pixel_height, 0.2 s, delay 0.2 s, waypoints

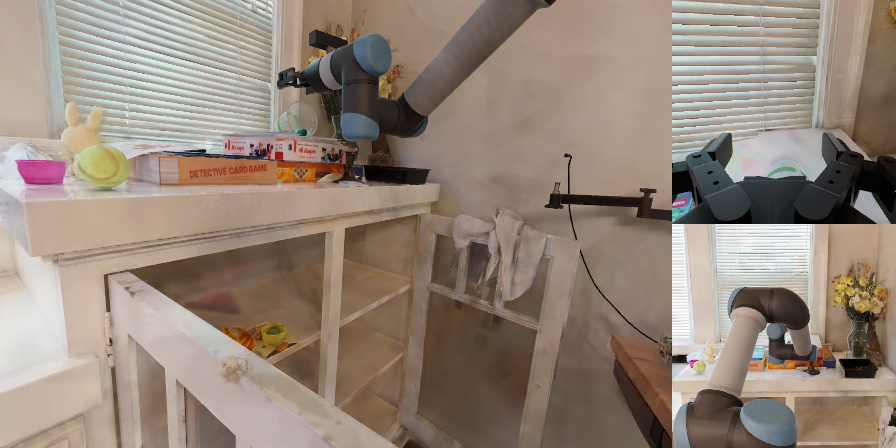R -117 -176 909, -63 9 77, 78 0 63, 77. Camera 63, 1 19 98, 100 -6 0

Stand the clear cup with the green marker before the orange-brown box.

R296088240476500480508
